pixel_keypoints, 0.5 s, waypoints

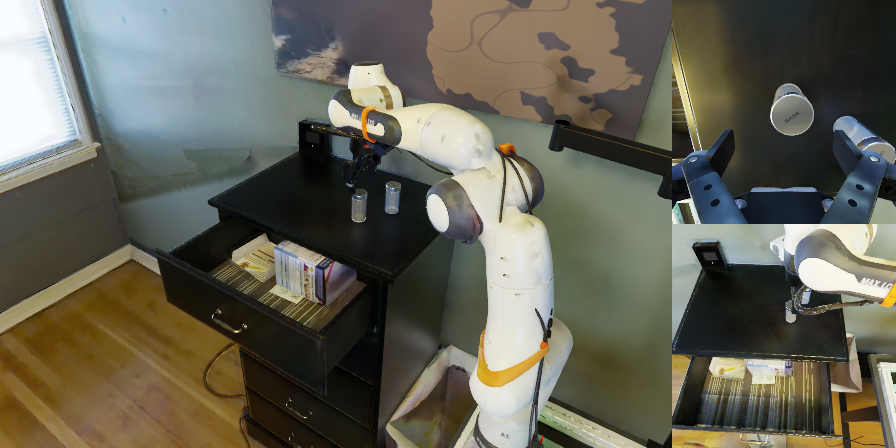R 71 -102 1397, -1 83 56, 61 -44 66, 89. Camera 791, 0 -84 -55

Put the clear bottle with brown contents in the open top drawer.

R524413534512480532533457531
